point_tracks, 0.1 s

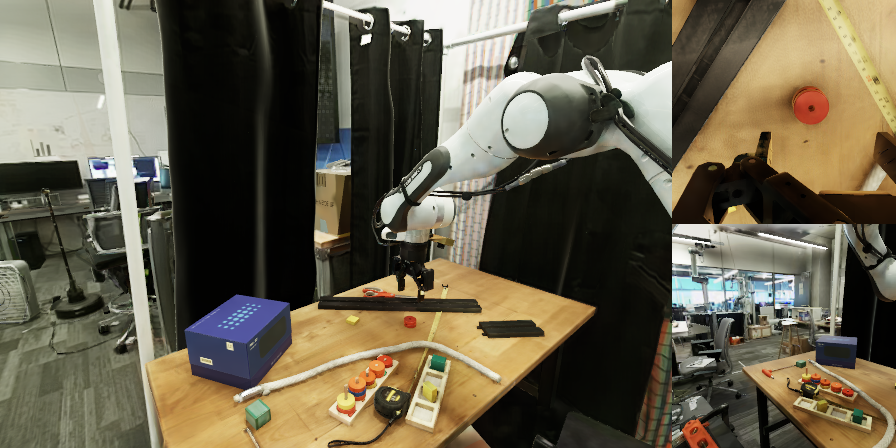R 216 206 947, 2 97 24, 50 20 -84, 72. Camera 534, -3 -97 -25
0: (412.4, 255.9, 0.918)
1: (400.2, 289.4, 0.985)
2: (422.3, 301.6, 0.908)

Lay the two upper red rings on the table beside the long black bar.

0: (412.8, 255.2, 0.913)
1: (400.9, 288.9, 0.981)
2: (423.2, 301.1, 0.904)
